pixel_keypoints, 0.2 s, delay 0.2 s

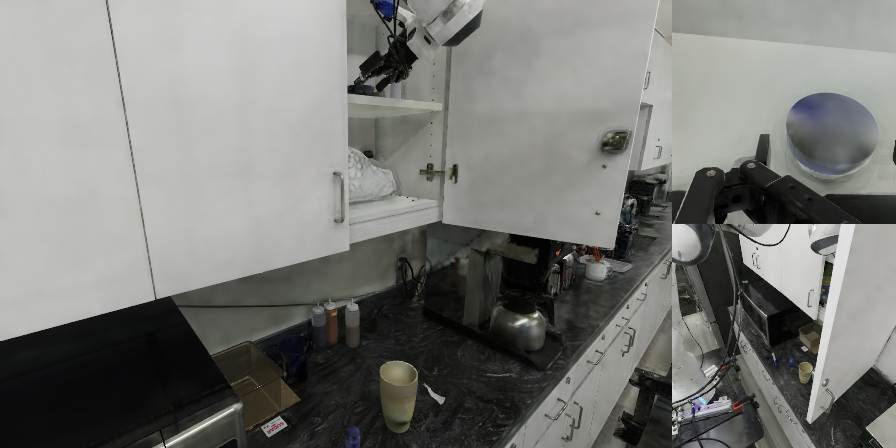R 81 -361 861, -62 37 70, 68 -19 71, 88. Camera 685, -2 -97 -23

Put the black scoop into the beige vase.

R557254517511298518537304515
